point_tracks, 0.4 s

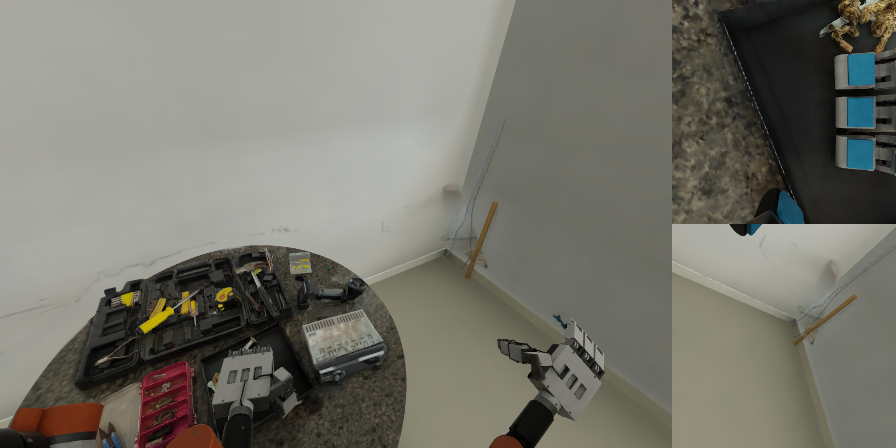R 506 322 737, -11 21 97, -99 3 -12, 142, tips -101 -34 150, -164 -200 127, -135 -219 125, -105 -237 123. L -147 411 634, 3 93 37, -66 -26 70, 42, tips -101 63 137, -101 118 137, -74 133 135, -45 145 129. Base. Camera 719, 0 -83 -55
0: (564.3, 354.7, 0.620)
1: (550.2, 340.6, 0.747)
2: (495.7, 345.8, 0.727)
3: (-0.101, -0.034, 0.150)
4: (-0.164, -0.200, 0.127)
5: (-0.135, -0.219, 0.125)
6: (-0.105, -0.237, 0.123)
10: (266.3, 362.6, 0.590)
11: (266.2, 391.5, 0.656)
12: (279.5, 410.6, 0.612)
13: (-0.101, 0.063, 0.137)
14: (-0.101, 0.118, 0.137)
15: (-0.074, 0.133, 0.135)
16: (-0.045, 0.145, 0.129)
base: (0.000, 0.000, 0.000)

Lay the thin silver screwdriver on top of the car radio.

0: (564.2, 354.7, 0.620)
1: (550.1, 340.7, 0.747)
2: (495.7, 345.8, 0.728)
3: (-0.102, -0.034, 0.149)
10: (266.5, 363.3, 0.591)
11: (266.1, 391.8, 0.658)
12: (280.0, 411.8, 0.613)
13: (-0.101, 0.064, 0.136)
14: (-0.101, 0.118, 0.136)
15: (-0.073, 0.131, 0.134)
